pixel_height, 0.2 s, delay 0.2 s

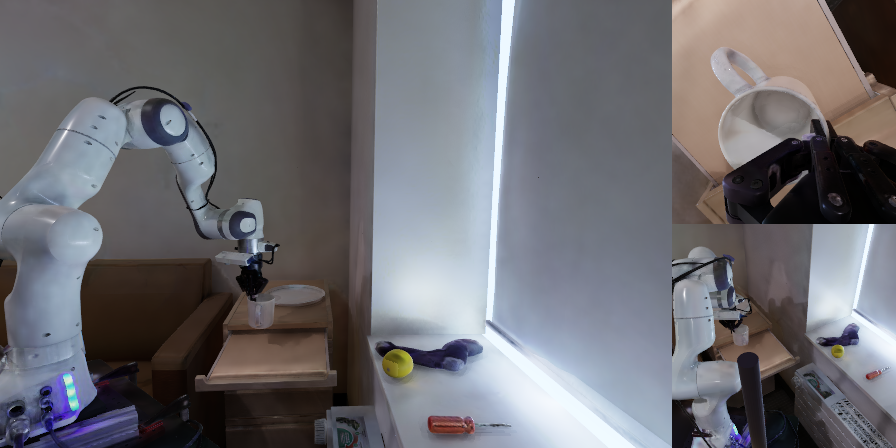R -285 406 1212, -1 100 -3, -85 1 53, 6. Camera 527, 0 12 99, 100 0 0

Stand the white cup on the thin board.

R260305122503507499494
